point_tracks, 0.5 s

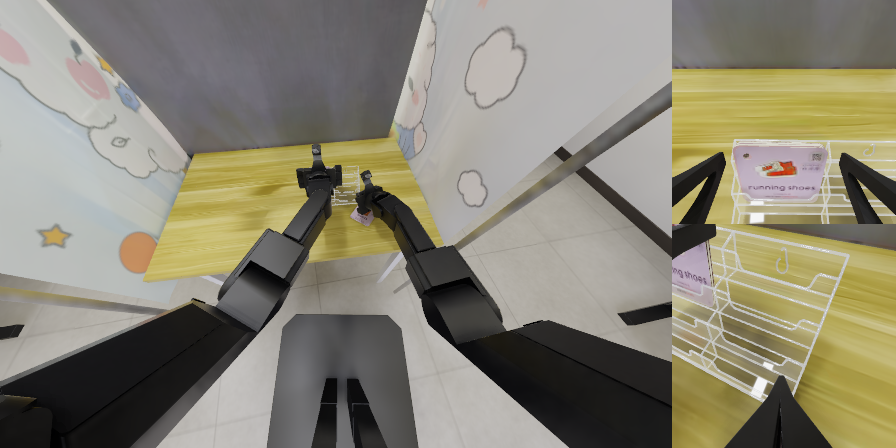R 84 -108 712, -42 -33 85, 86 -44 25, 0. L -58 -187 672, -7 -53 84, 100 -9 3, 99. Base. Camera 596, -1 -50 -86
0: (377.2, 203.1, 0.610)
1: (355.9, 196.6, 0.709)
2: (360.3, 194.5, 0.714)
10: (320.0, 183.4, 0.570)
11: (336.5, 170.2, 0.673)
12: (303.2, 173.1, 0.670)
base: (0.000, 0.000, 0.000)

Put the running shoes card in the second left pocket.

0: (377.5, 205.3, 0.615)
1: (356.4, 199.1, 0.715)
2: (360.8, 197.0, 0.720)
10: (320.3, 182.7, 0.570)
11: (336.9, 169.5, 0.673)
12: (303.5, 171.8, 0.669)
